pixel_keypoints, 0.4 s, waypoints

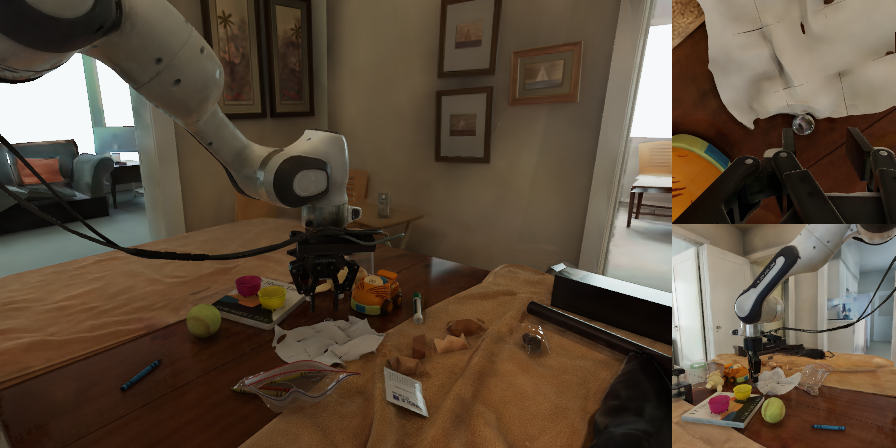R -24 166 818, -1 96 27, -98 4 -18, 43. Camera 415, -1 -96 -26

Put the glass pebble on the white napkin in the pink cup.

R491538509508619507475622508
